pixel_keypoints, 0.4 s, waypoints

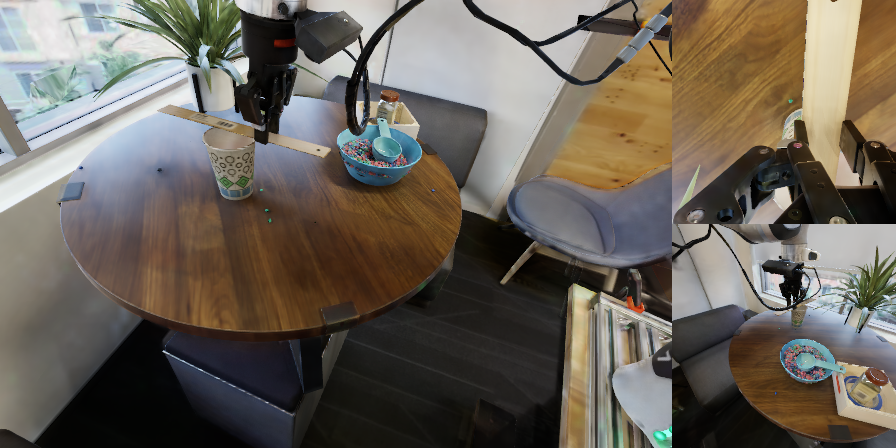R -109 -147 535, -17 71 68, -36 60 -71, 30. Camera 400, 10 -74 -67

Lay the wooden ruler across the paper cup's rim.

R423234494424351476418358515
